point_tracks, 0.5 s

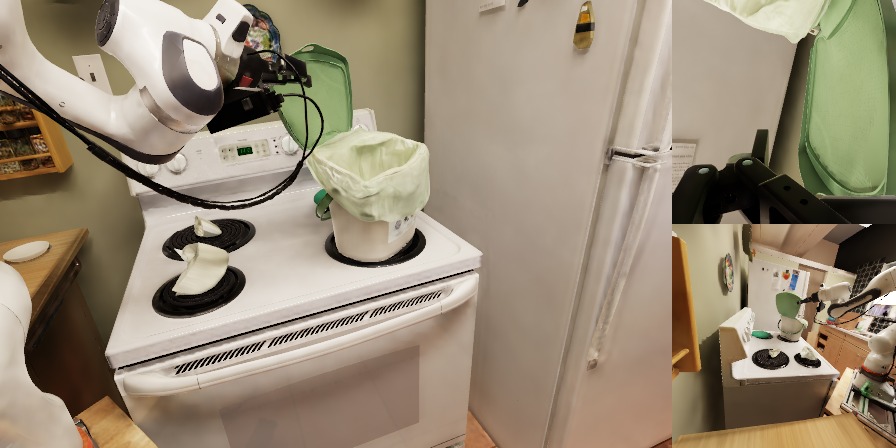R -84 -265 740, 56 -4 83, -82 8 56, 81. Camera 438, -9 -90 -42
0: (246.5, 70.8, 0.641)
1: (313.1, 81.4, 0.711)
2: (274.2, 95.6, 0.768)

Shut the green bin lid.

0: (282.1, 86.8, 0.619)
1: (345.3, 111.5, 0.693)
2: (305.2, 101.0, 0.745)
